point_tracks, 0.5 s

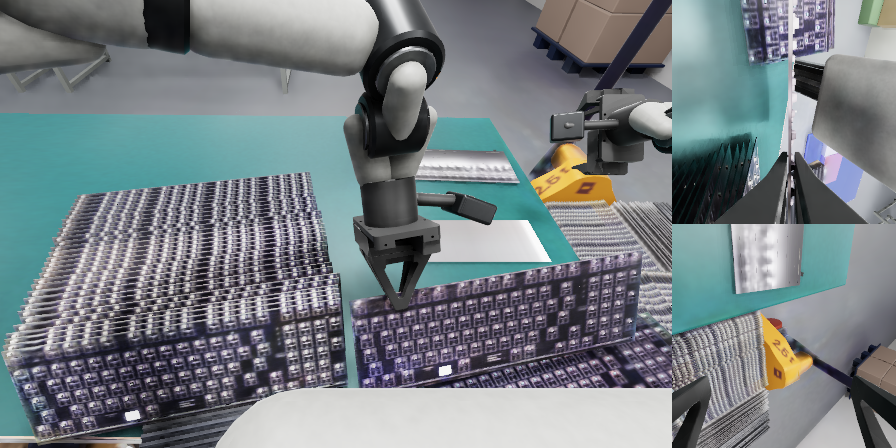R 439 -149 597, -1 -2 100, 0 -100 -2, 89. L 71 83 371, 13 97 22, 15 20 -97, 4. Base. Camera 481, 1 -70 -72
0: (641.5, 122.1, 0.477)
1: (579.3, 171.7, 0.598)
2: (580.2, 110.9, 0.596)
10: (388.3, 192.6, 0.345)
11: (402.8, 303.1, 0.360)
12: (395.6, 294.1, 0.383)
base: (0.000, 0.000, 0.000)

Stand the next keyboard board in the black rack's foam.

0: (641.3, 122.1, 0.478)
1: (579.2, 172.0, 0.598)
2: (580.2, 110.7, 0.597)
10: (261.0, 205.6, 0.313)
11: (283.0, 318.4, 0.344)
12: (282.8, 307.8, 0.363)
